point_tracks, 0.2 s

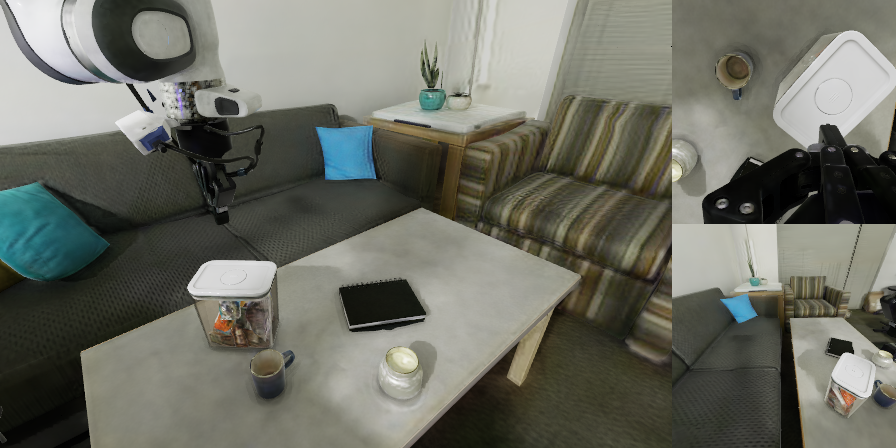R -195 -12 567, 1 87 49, -60 -39 70, 0. Camera 572, -2 -88 -48
0: (207.3, 147.2, 0.508)
1: (223.3, 219.0, 0.560)
2: (219.2, 214.7, 0.574)

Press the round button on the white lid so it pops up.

0: (217.5, 179.7, 0.569)
1: (231.6, 242.0, 0.620)
2: (227.7, 237.6, 0.634)
